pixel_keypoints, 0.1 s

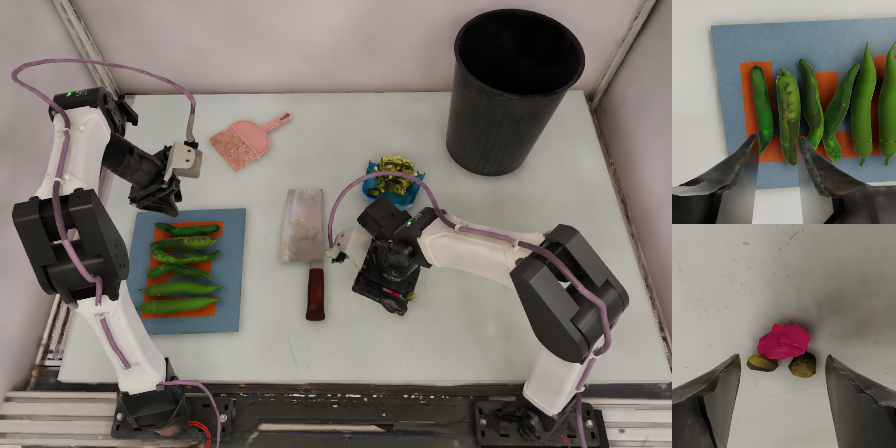R 110 128 1008, -22 42 88, 35 -81 48, 60. L -292 -38 981, 59 43 69, -1 85 -52, 26. Camera 968, -2 -51 -86

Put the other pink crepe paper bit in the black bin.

R577573518550631518561581515 L285421500339487498343452501
